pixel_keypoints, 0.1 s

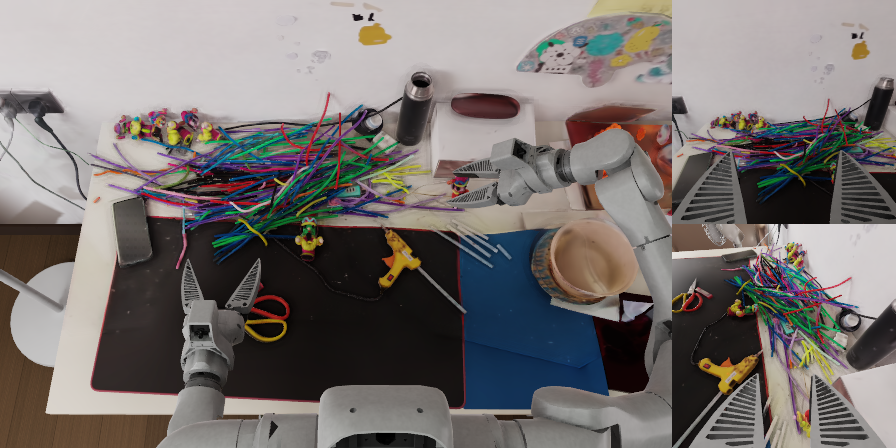R 253 -75 1210, -63 10 77, 26 -90 34, 59. L -212 79 1098, 0 -72 70, 100 -1 0, 119. Camera 1256, -1 -39 -92

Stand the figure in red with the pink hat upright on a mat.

R672397490625450495627394495 L380641500424562500353563500
